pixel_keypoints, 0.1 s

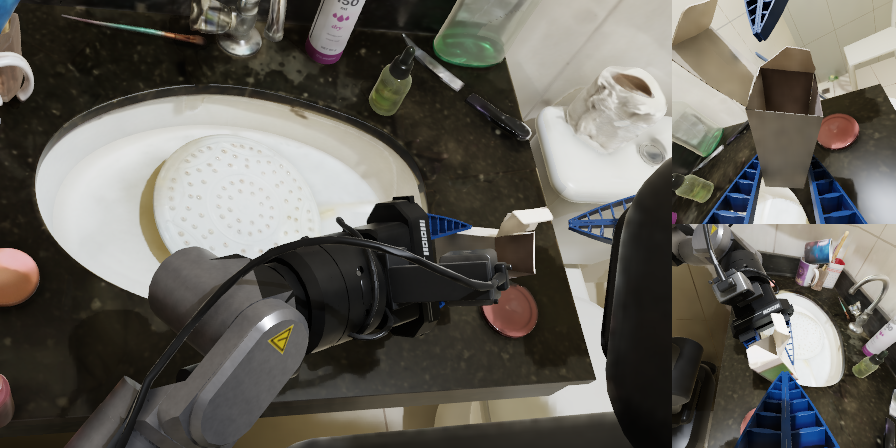R 219 1 715, -97 4 24, 3 -96 28, 0. L 121 26 780, 74 -17 65, 15 99 9, 39. Camera 721, 27 -45 -85

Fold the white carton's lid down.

R877493500746517500745485500 L519618523615646509603566530
